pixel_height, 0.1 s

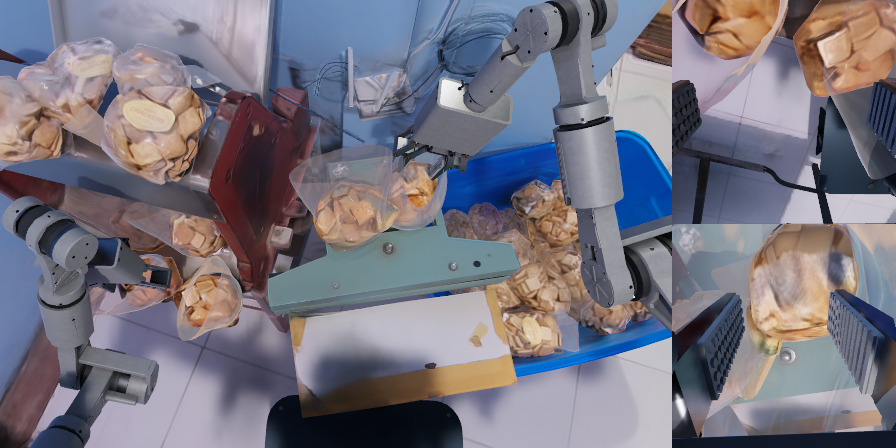R 133 678 362, -19 98 6, 97 20 -15, 46. L -347 818 199, 1 100 -1, 100 -1 -3, 81. Camera 896, 0 93 36, 100 0 0

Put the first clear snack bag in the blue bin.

R420164225501500500460 L140287078500500500500
